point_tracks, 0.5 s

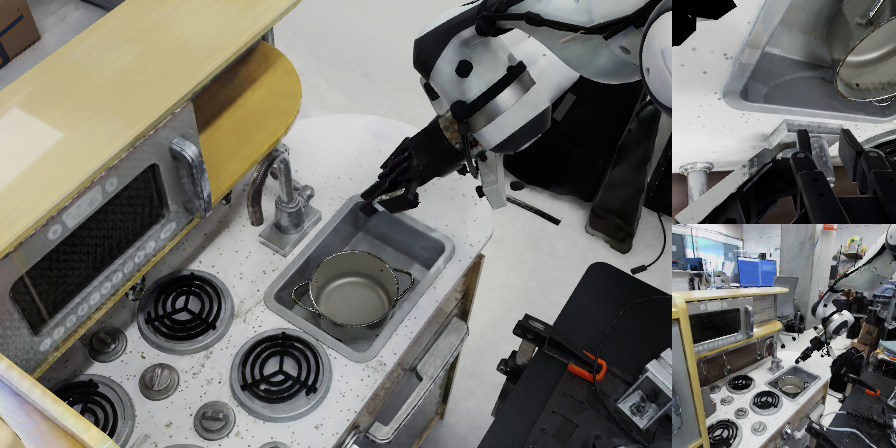R 49 -32 1201, -66 52 53, -11 64 -76, 24. Camera 997, 0 -61 -79
0: (430.9, 154.6, 1.137)
1: (371.5, 192.6, 1.217)
2: (369.2, 211.6, 1.184)

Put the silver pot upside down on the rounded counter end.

0: (439.1, 166.1, 1.128)
1: (399.3, 215.7, 1.219)
2: (396.1, 234.8, 1.185)
